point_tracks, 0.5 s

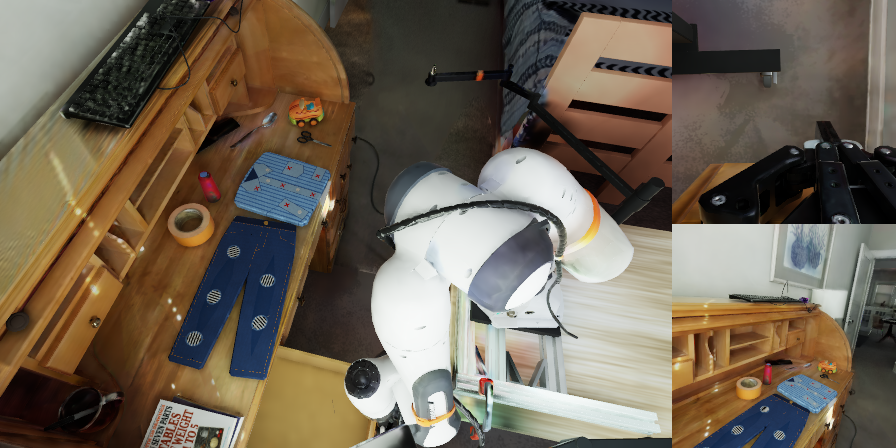R 138 478 972, 27 58 77, -24 82 -53, 0. Camera 1109, 0 -53 -85
0: (383.3, 405.9, 0.879)
1: (392.4, 412.1, 0.977)
2: (391.1, 420.8, 0.967)

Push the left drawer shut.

0: (353.5, 392.3, 0.891)
1: (352.3, 396.2, 0.998)
2: (350.5, 404.6, 0.987)
